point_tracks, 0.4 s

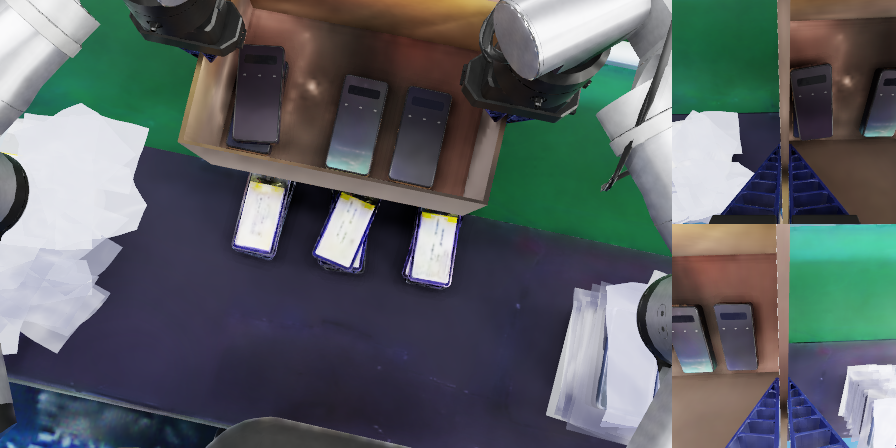R 200 -130 794, 2 7 100, 98 20 -4, 9. L -159 -209 809, 3 7 100, 98 21 -4, 9. Camera 1042, 0 -19 -98
0: (528.8, 88.9, 0.674)
1: (490.3, 113.5, 0.795)
2: (514.1, 118.2, 0.793)
10: (180.8, 16.2, 0.690)
11: (217.7, 56.5, 0.809)
12: (195.2, 51.8, 0.810)

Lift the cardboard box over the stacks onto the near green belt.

0: (534.8, 63.5, 0.702)
1: (501.6, 84.5, 0.822)
2: (517.4, 87.7, 0.822)
10: (200.3, -5.5, 0.717)
11: (231.2, 29.3, 0.836)
12: (215.9, 26.3, 0.837)
